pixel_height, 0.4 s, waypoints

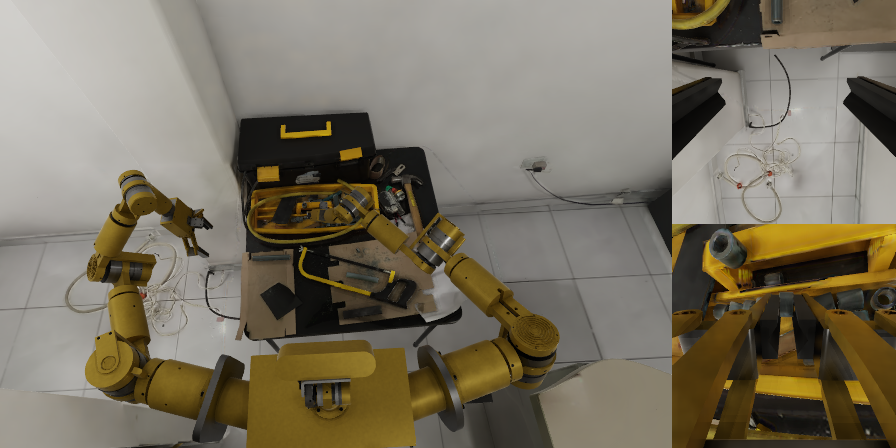R -105 1318 714, -30 85 44, 95 32 4, 10. L -439 1164 538, 21 98 1, 3 0 -100, 90. Camera 1358, -1 89 46, 100 1 0

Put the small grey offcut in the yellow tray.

R314218032500500500513 L210243193500500500501
